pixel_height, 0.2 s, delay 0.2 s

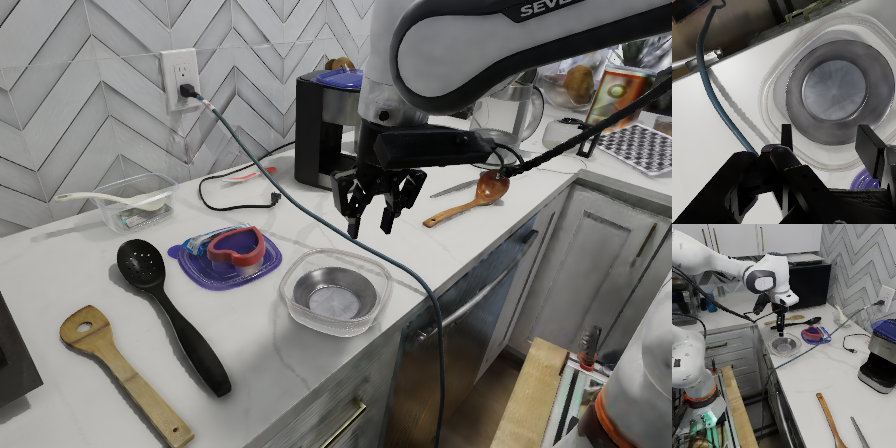R 72 330 519, -6 100 0, -92 -5 -39, 51. Camera 476, 3 53 85, 100 -6 0

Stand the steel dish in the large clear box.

R373226146499501493499
